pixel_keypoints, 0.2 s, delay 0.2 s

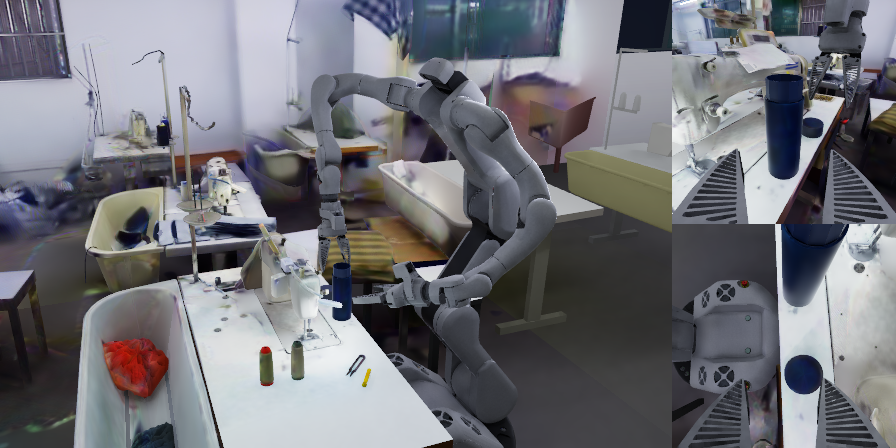R -2 155 2143, 7 99 14, -95 11 -29, 85. L 99 228 1918, -72 12 68, 64 -26 72, 100. Camera 992, 0 -94 -34

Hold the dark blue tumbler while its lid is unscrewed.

R498507500515554501485559499 L559603500542594502518615498
